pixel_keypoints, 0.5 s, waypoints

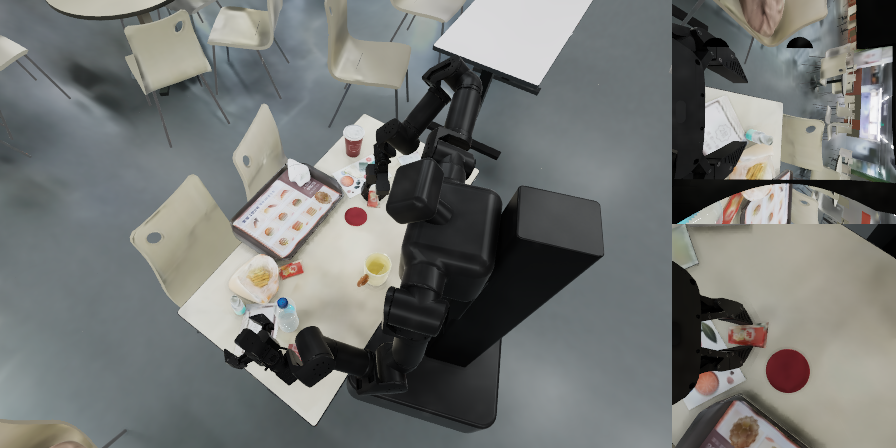R 150 -109 1599, -1 53 85, -100 1 -1, 43. L -300 333 1203, -67 -8 74, 54 -73 42, 108. Camera 1312, 0 -53 -85

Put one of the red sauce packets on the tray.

R541426485544455486531455486
